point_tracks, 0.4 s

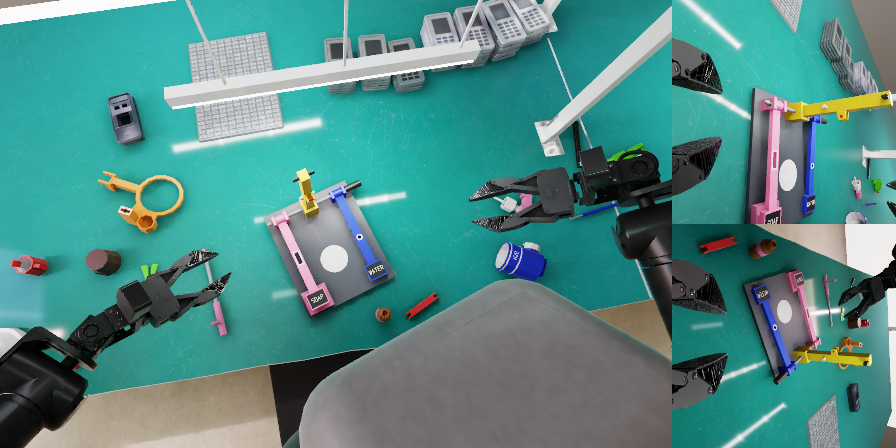R 274 -27 747, -85 18 50, -5 -96 28, 40. L -239 86 788, 65 -41 64, 59 80 -9, 43. Camera 861, 0 -27 -96
0: (544.4, 196.8, 0.687)
1: (478.2, 224.9, 0.739)
2: (473.6, 195.8, 0.755)
10: (165.9, 296.3, 0.711)
11: (228.9, 278.2, 0.785)
12: (211.9, 253.3, 0.791)

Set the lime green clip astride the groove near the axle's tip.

0: (544.4, 196.9, 0.687)
1: (478.2, 225.0, 0.738)
2: (473.6, 196.0, 0.755)
10: (147.9, 327.9, 0.714)
11: (198.0, 283.1, 0.790)
12: (170.2, 272.9, 0.797)
